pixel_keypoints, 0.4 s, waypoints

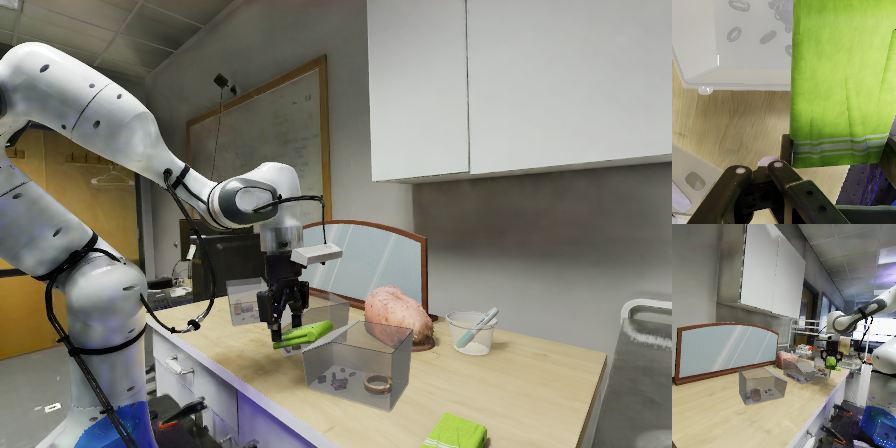R -100 225 672, 6 100 -3, -49 1 -87, 64. Camera 352, -3 -100 -4

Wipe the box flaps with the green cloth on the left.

R426544576429615579423626629
